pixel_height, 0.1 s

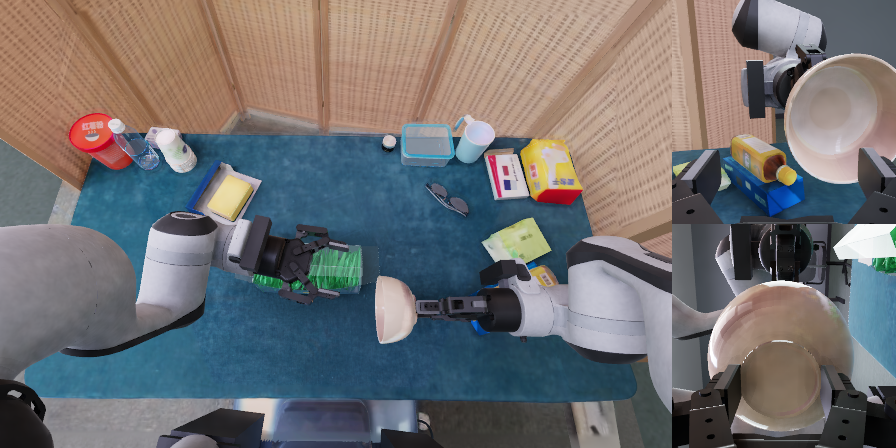R 155 597 78, -100 0 0, 0 100 0, 46. L 13 599 147, 98 0 -21, -21 0 -98, 78. Camera 841, 1 93 37, 100 -1 0

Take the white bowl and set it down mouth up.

R422309244500500500460 L358274245500500500464
